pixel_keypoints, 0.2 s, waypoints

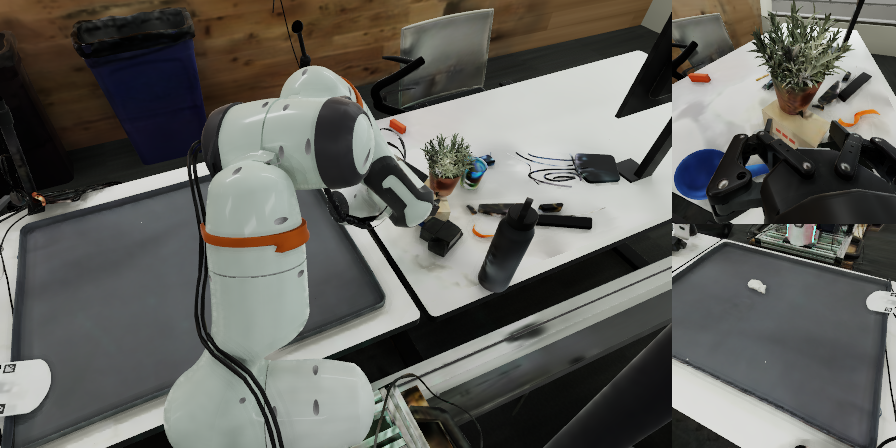R 234 -81 1136, 67 -15 73, 66 56 -50, 88. Camera 880, -1 -67 -74

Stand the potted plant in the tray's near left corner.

R565459505572435506606468505
